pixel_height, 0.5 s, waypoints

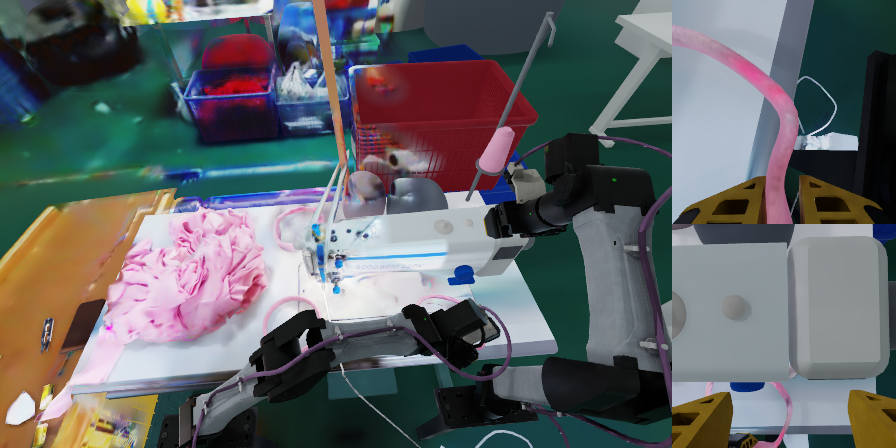R 337 507 392, -3 89 46, 100 0 8, 55. L 285 763 221, 63 78 3, 28 -19 -94, 12. Camera 907, -2 78 62, 100 3 0

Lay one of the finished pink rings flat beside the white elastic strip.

R508226399500500500501 L466350128501504498488
